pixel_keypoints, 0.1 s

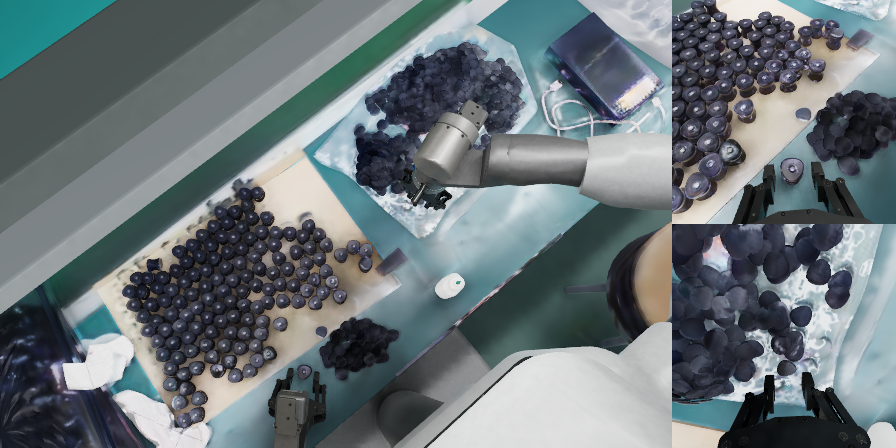R 146 -45 1067, 0 22 98, 86 51 -11, 26. L -53 249 996, 12 -65 75, 99 11 -6, 35. Camera 1054, 0 -22 -98

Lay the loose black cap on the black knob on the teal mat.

R594431500573452500594470500 L459818471487722482450721483
